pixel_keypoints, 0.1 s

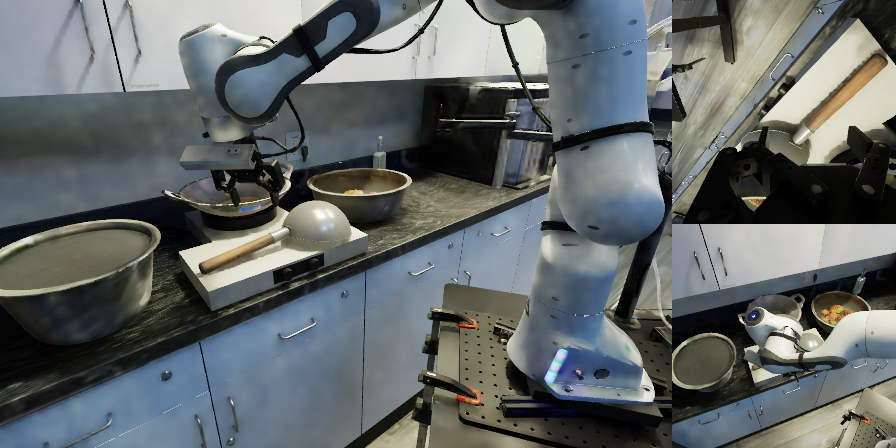R -171 -40 782, 14 78 61, -97 -2 25, 88. Camera 505, -1 -91 -40

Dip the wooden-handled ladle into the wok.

R391416545432487530396478557
